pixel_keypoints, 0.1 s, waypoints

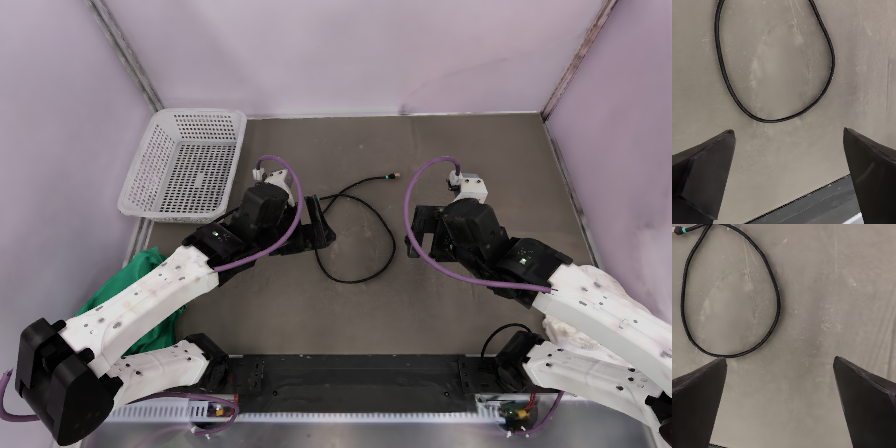R 190 28 756, -19 -33 92, 98 3 21, 85. L -49 27 776, 46 -19 87, 86 -17 -49, 85. Camera 855, -3 -49 -87

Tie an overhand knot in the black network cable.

R616553513566515513610516510 L445544503497516510457526501
